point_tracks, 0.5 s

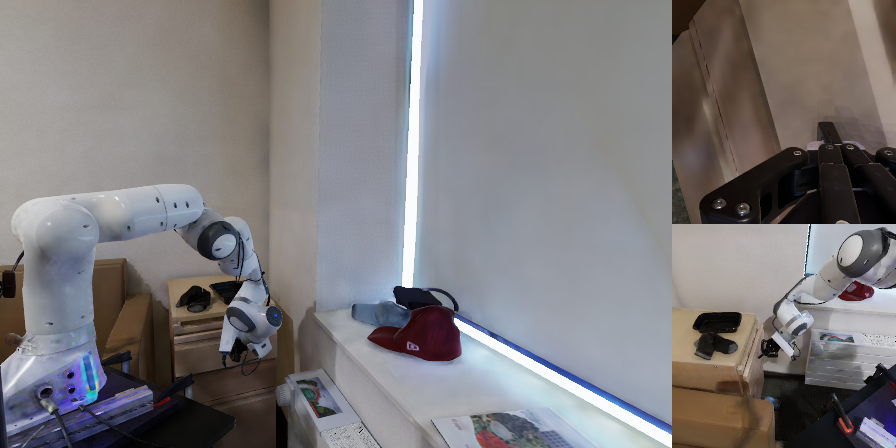R -411 492 1433, -60 54 58, -4 -75 66, 0. Camera 530, 3 -99 -13
0: (243.5, 340.6, 1.363)
1: (228.8, 354.4, 1.426)
2: (229.6, 349.4, 1.439)

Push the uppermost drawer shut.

0: (240.3, 339.5, 1.384)
1: (226.1, 353.6, 1.446)
2: (227.0, 348.5, 1.460)
